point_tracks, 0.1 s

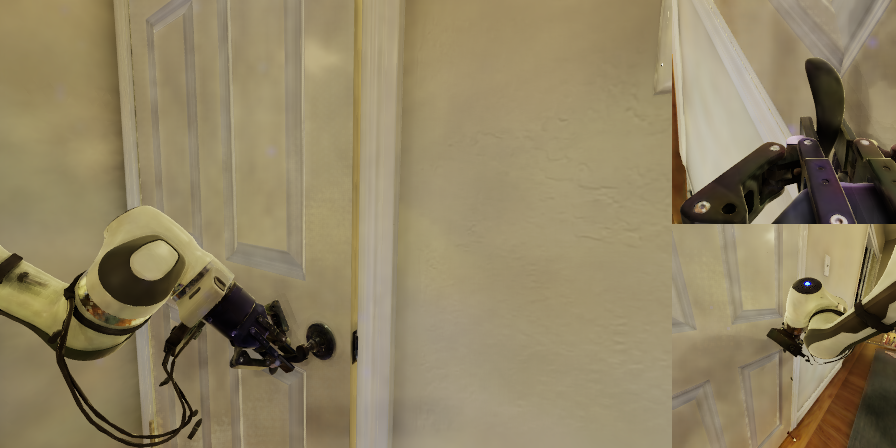R -82 236 566, 68 70 22, 31 -55 78, 18. Camera 390, 1 -99 -12
0: (237.6, 315.6, 0.539)
1: (284.1, 369.6, 0.551)
2: (293.4, 350.4, 0.581)

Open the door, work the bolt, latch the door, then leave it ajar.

0: (235.1, 319.3, 0.544)
1: (286.6, 366.5, 0.558)
2: (291.5, 356.4, 0.574)
